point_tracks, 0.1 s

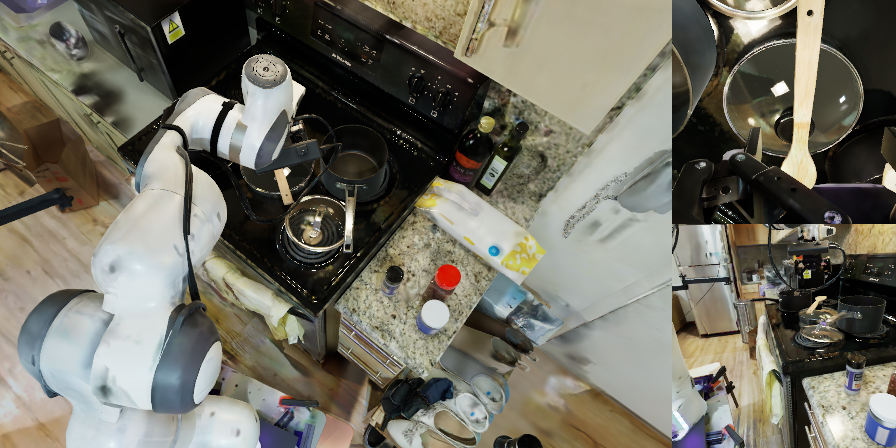R -145 -171 1017, -9 21 97, -95 28 -15, 88. Camera 1007, 1 -45 -89
0: (272.3, 130.1, 0.900)
1: (296.8, 146.0, 1.025)
2: (252.5, 157.6, 1.009)

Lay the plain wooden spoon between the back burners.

0: (273.4, 133.8, 0.923)
1: (294.4, 149.8, 1.047)
2: (257.0, 159.3, 1.033)
